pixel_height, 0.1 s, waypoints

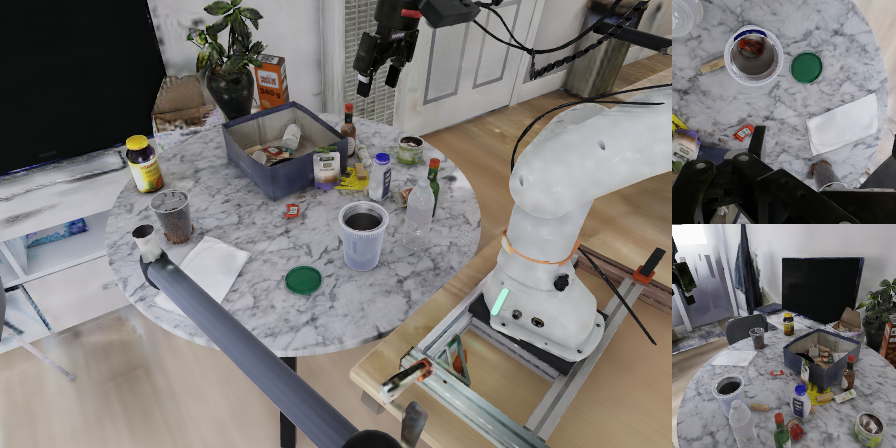R 71 358 775, -20 98 -5, -60 -16 -78, 88. Camera 827, 0 65 76, 100 0 0

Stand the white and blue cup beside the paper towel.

R363136379521452457500
